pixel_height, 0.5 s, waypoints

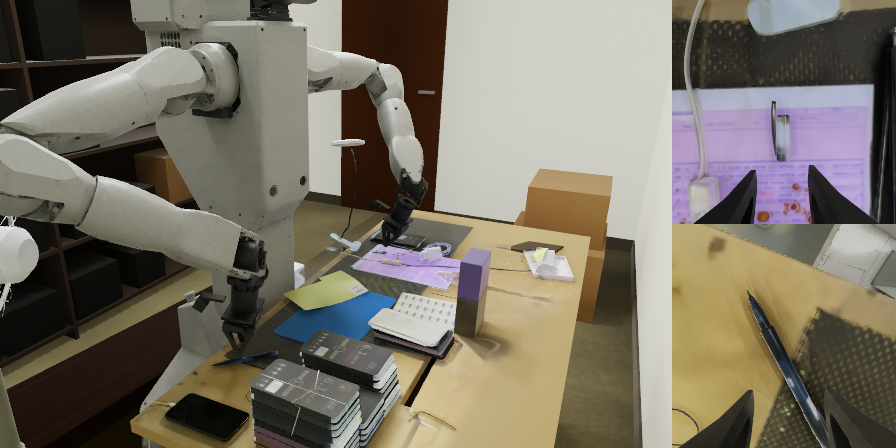R -205 632 975, -12 99 0, 11 1 99, 43. L 166 630 1560, -34 92 17, 49 1 87, 32. Camera 679, 0 34 94, 100 0 0

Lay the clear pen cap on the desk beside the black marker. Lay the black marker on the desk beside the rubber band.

R243347037501499500501 L386244038500499500507
